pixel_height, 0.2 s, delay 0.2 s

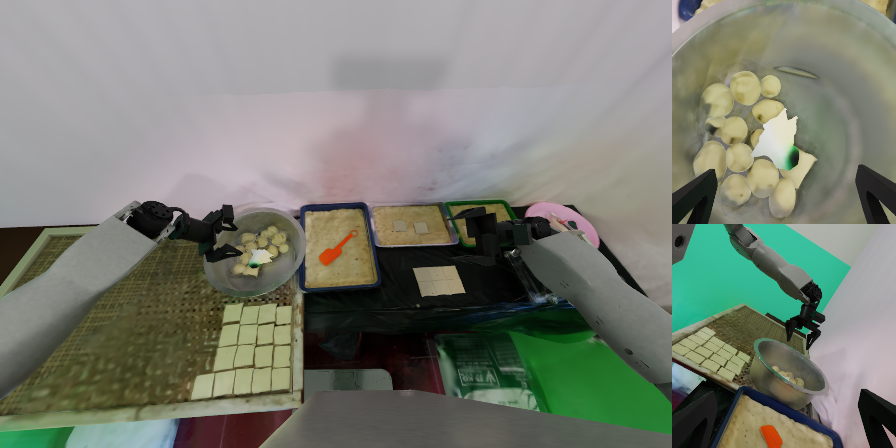R 286 458 267, -98 -9 -18, -11 -51 86, 89. L -284 582 327, 54 81 21, 36 0 -93, 87. Base. Head 0 56. Camera 785, 1 83 56, 100 -2 0

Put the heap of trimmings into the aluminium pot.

R455239327500500500501 L227237240500500501501 B500500500 E500500
